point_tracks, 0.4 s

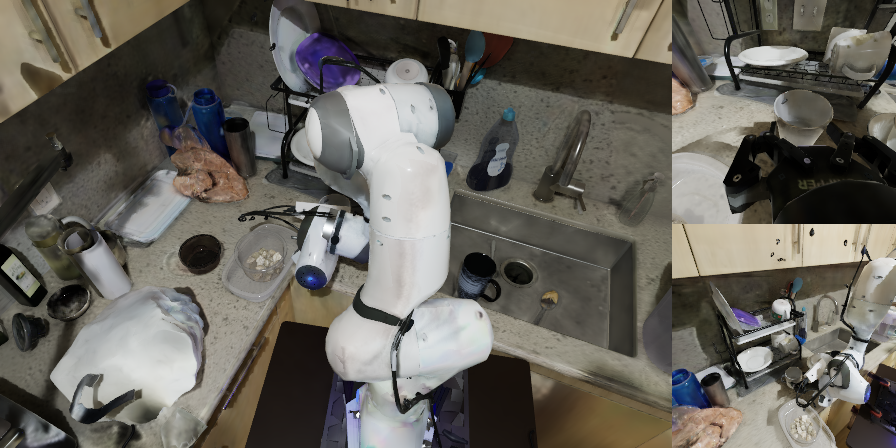R -7 -18 1263, 14 -39 91, 99 11 -10, 88. Camera 997, -1 -66 -75
0: (326.8, 235.2, 1.154)
1: (314.6, 215.6, 1.269)
2: (352.3, 219.7, 1.258)

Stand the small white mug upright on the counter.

0: (323.4, 228.3, 1.054)
1: (310.9, 207.7, 1.168)
2: (351.7, 212.0, 1.157)
